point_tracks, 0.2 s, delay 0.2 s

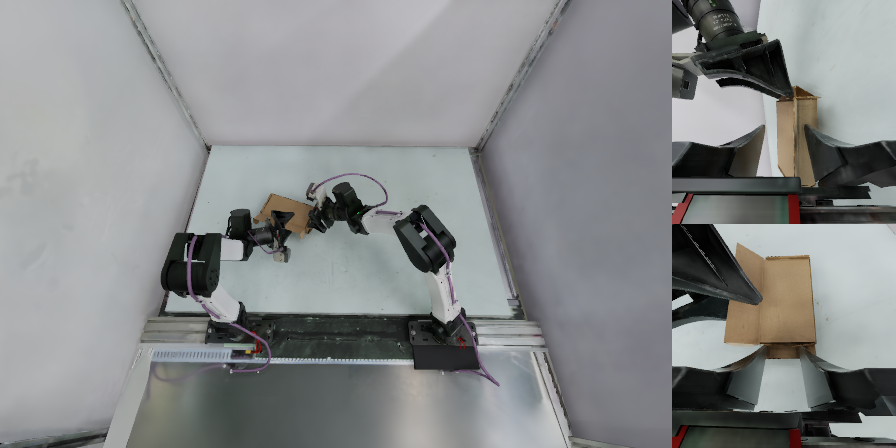R -80 -22 1073, -83 -4 56, 35 -81 48, 54. L -154 -2 1047, 87 -18 46, -14 80 58, 63. Camera 985, -1 -50 -87
0: (342.0, 218.7, 1.006)
1: (309.1, 226.4, 1.055)
2: (317.2, 209.6, 1.090)
10: (256.1, 230.2, 0.992)
11: (290.1, 233.0, 1.071)
12: (291.5, 213.5, 1.023)

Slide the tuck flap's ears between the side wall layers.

0: (342.0, 218.7, 1.006)
1: (309.1, 226.3, 1.055)
2: (317.2, 209.7, 1.090)
10: (254.1, 226.1, 0.967)
11: (289.5, 228.3, 1.048)
12: (290.1, 207.1, 0.990)
